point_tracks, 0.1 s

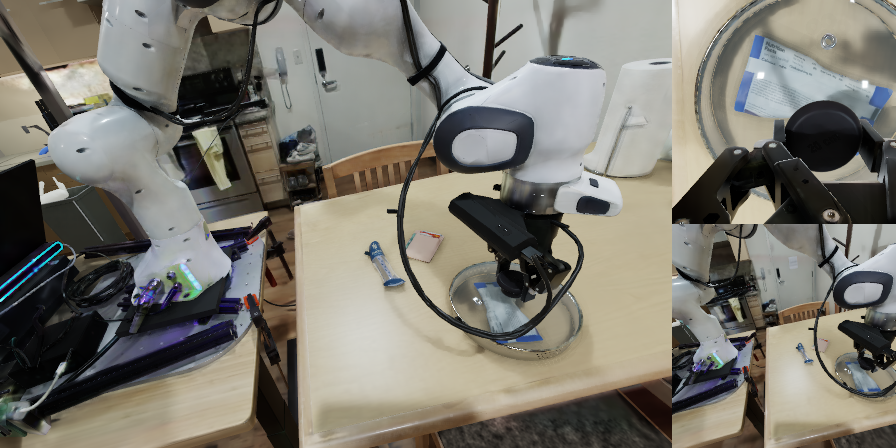R 311 105 505, 16 83 54, -24 -49 84, 55. Camera 479, -17 -83 -53
0: (527.7, 227.4, 0.441)
1: (532.1, 299.5, 0.474)
2: (499.2, 270.5, 0.537)

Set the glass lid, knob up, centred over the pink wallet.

0: (529.0, 217.1, 0.431)
1: (523.6, 283.2, 0.481)
2: (507.9, 269.9, 0.510)
